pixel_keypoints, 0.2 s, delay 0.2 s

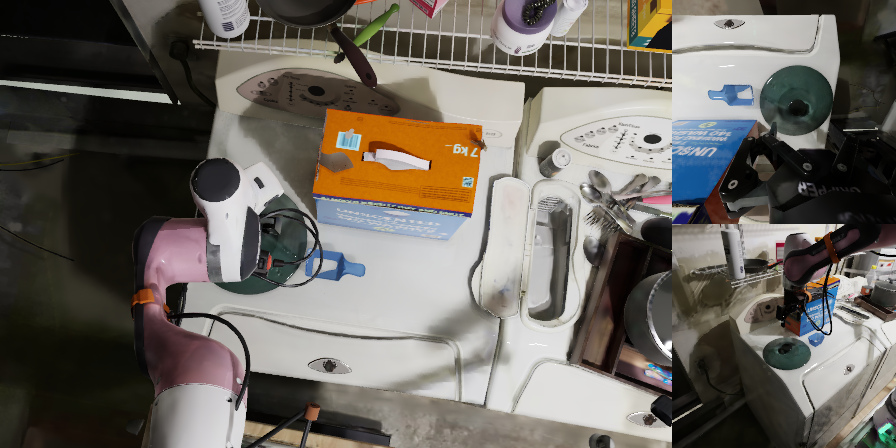R -177 7 1256, -2 20 98, -99 -15 1, 88. Camera 1401, 0 -22 -98

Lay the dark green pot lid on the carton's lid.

R398483530436510526379496528
